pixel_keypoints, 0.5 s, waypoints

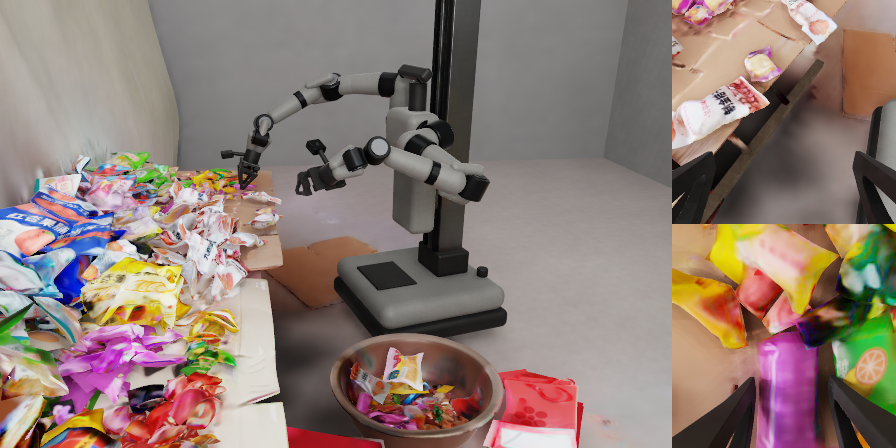R -343 -143 2164, -35 92 19, -25 -29 92, 47. L -71 -103 1687, -53 31 79, 77 -22 60, 89. Camera 613, 0 -94 -34

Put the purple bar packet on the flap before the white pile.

R418398500408446504407442497 L497422500491441502459452498
